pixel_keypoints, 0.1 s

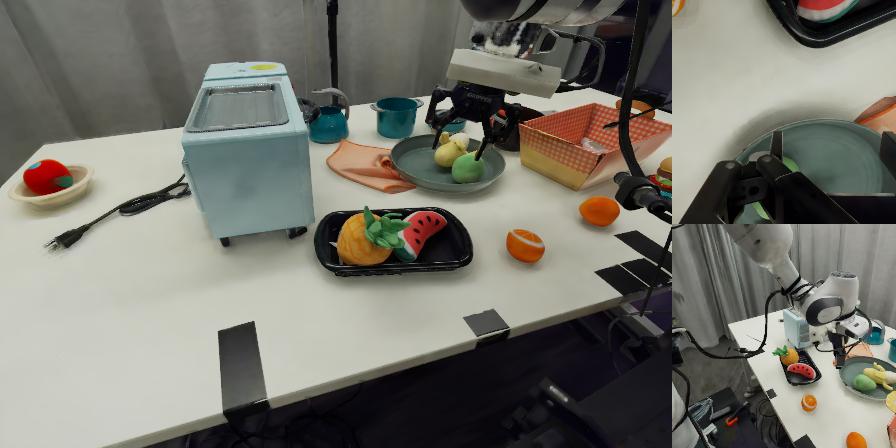R 216 -132 593, -11 72 68, -94 -30 18, 73. Camera 388, -3 -79 -62

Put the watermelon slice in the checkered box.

R638294423642415417590393439
